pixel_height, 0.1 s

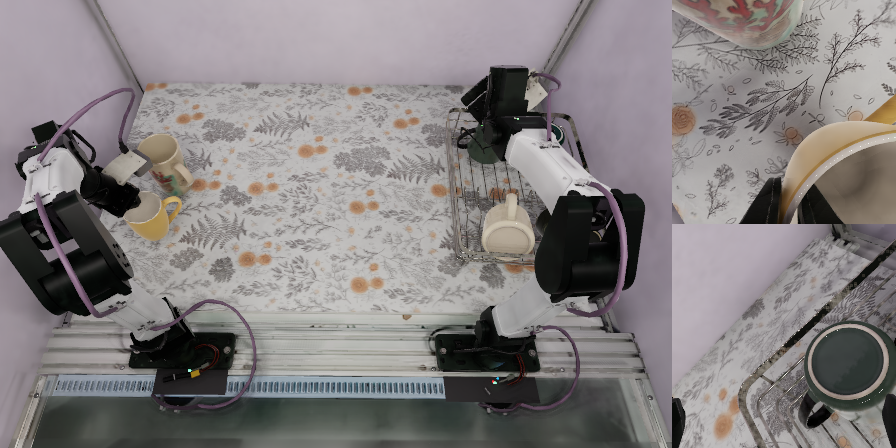R 348 630 648, 31 54 79, 69 44 -57, 92. L -424 735 478, 12 93 35, 86 8 -50, 9. Camera 846, 1 87 50, 100 -1 0

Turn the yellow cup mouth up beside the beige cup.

R507120168460506484501 L140208089499502497491
